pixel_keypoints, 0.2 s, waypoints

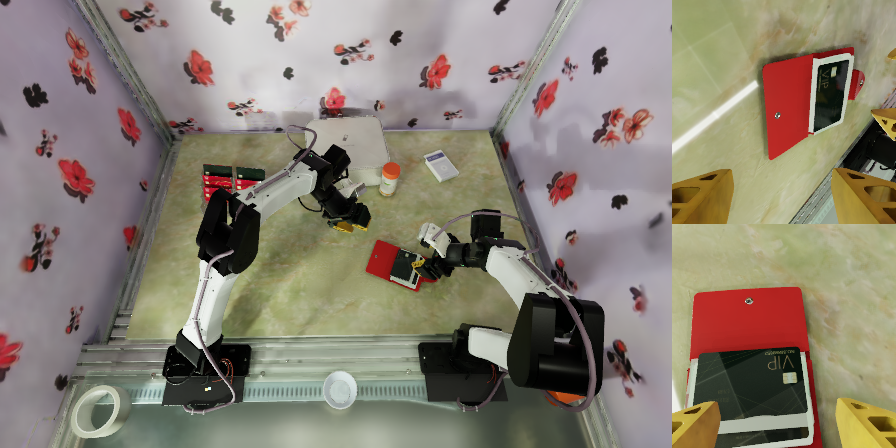R 222 79 855, -63 6 78, 44 -80 41, 59. L 57 10 868, 60 62 51, 69 -8 -72, 49. Camera 851, 0 -50 -86

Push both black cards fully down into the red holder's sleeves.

R629560505581582494590541504 L494462500532504497511507503
